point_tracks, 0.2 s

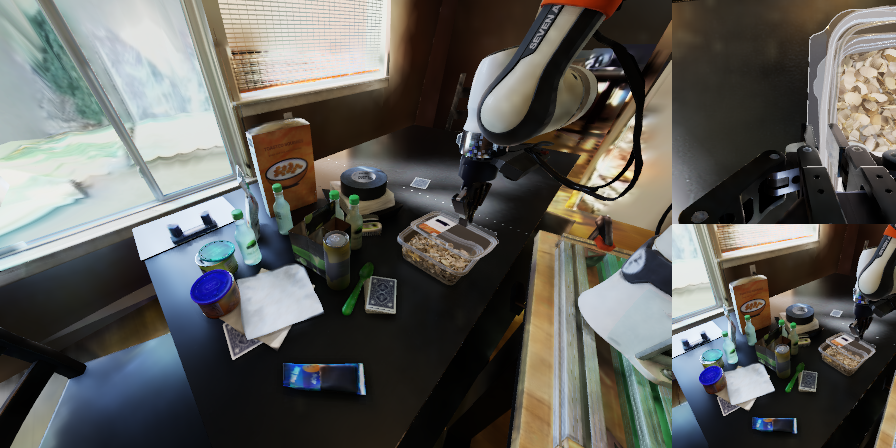R 328 -11 587, 9 84 53, -80 38 -46, 15. Camera 467, -4 -80 -60
0: (476.6, 174.3, 0.524)
1: (469.6, 217.2, 0.596)
2: (462.0, 222.4, 0.579)

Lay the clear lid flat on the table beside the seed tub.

0: (479.2, 173.0, 0.517)
1: (470.4, 217.6, 0.585)
2: (465.9, 220.6, 0.576)
